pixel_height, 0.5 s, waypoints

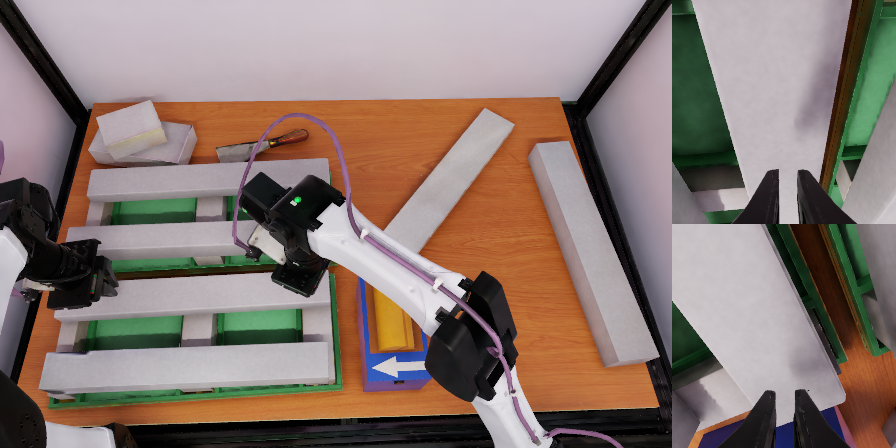R -36 755 296, -3 100 2, 42 -1 91, 8. L -355 752 274, 22 97 8, -5 -7 100, 9. Camera 870, 2 88 47, 100 -2 0

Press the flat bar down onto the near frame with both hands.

R304275124502500503499 L109287124503500500499
